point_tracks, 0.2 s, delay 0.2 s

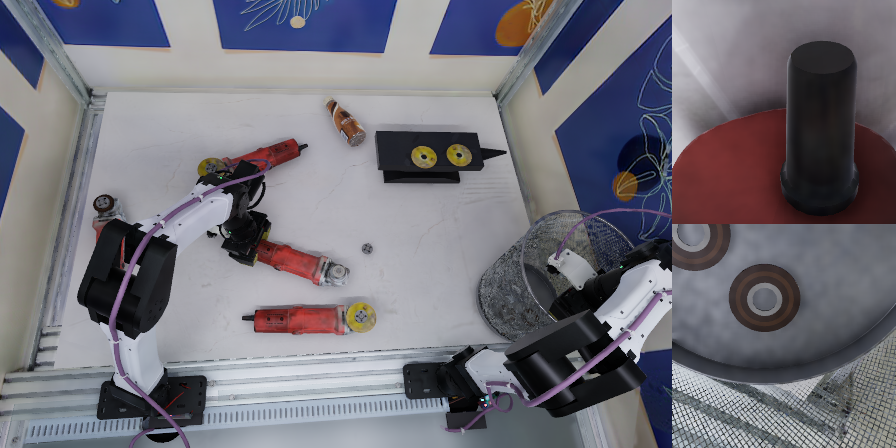R 474 161 824, -5 37 93, 80 -54 26, 60. L -181 57 937, 16 48 86, 34 -85 41, 49. Camera 925, 9 -39 -91
0: (608.7, 290.4, 0.712)
1: (555.8, 314.9, 0.813)
2: (581.3, 291.8, 0.834)
10: (238.9, 223.6, 0.834)
11: (264.1, 235.9, 0.951)
12: (251.6, 261.9, 0.923)

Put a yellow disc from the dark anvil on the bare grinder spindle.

0: (655.4, 279.5, 0.601)
1: (594.3, 298.8, 0.716)
2: (628.7, 271.1, 0.719)
10: (238.8, 223.6, 0.833)
11: (260.3, 243.7, 0.942)
12: (255.5, 253.8, 0.931)
